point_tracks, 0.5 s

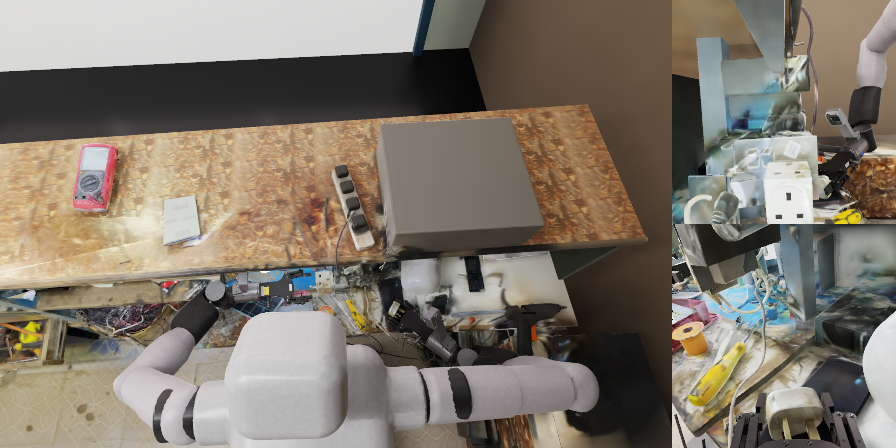R 178 263 1194, -71 -46 53, 70 -57 43, 51. L -86 184 1144, 99 -11 -1, 9 91 -41, 62. Camera 1218, 0 -42 -91
0: (425.9, 332.8, 1.131)
1: (386.3, 316.8, 1.179)
2: (400.8, 301.4, 1.210)
10: (266.8, 290.2, 1.145)
11: (307.9, 299.5, 1.127)
12: (306.2, 272.7, 1.161)

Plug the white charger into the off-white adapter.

0: (427.1, 332.4, 1.119)
1: (391.3, 311.7, 1.177)
2: (397.5, 305.2, 1.190)
10: (266.8, 290.2, 1.145)
11: (307.9, 299.6, 1.127)
12: (306.2, 272.7, 1.161)
